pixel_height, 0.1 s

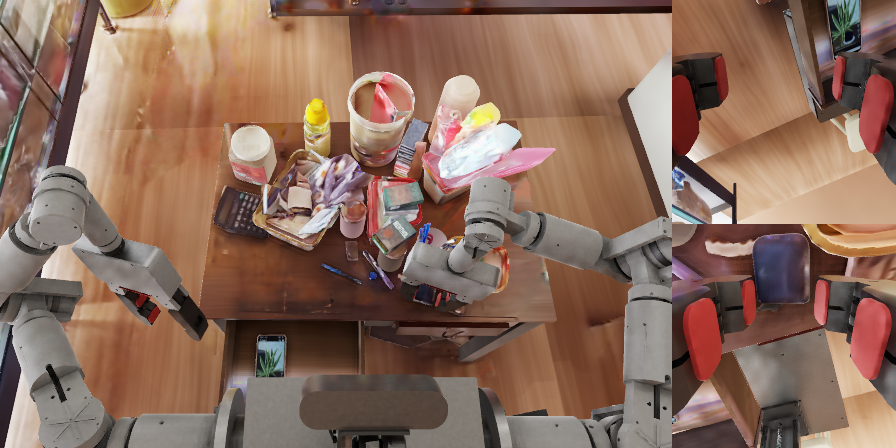R 242 1194 324, -3 100 3, 95 4 -32, 68. L -345 1090 236, 14 95 -27, 91 -23 -34, 106. Camera 1226, 1 92 40, 100 -1 0

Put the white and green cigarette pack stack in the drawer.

R425298025503502499500 L174323136500500500499
